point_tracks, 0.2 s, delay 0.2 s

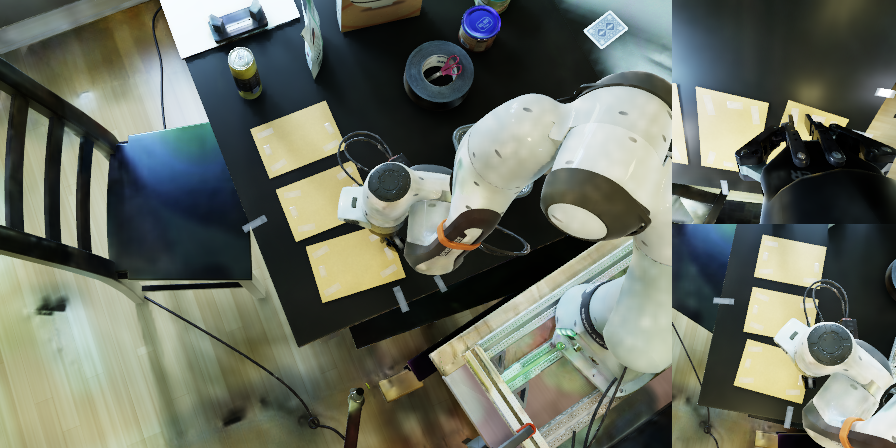R 96 20 1390, 2 26 97, 60 77 -22, 25. Camera 1383, -1 -25 -97
0: (383.4, 218.6, 1.274)
1: (374.1, 225.5, 1.395)
2: (387.0, 241.6, 1.385)

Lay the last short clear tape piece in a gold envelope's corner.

0: (420.9, 243.7, 1.241)
1: (402.9, 253.2, 1.360)
2: (426.5, 258.8, 1.356)
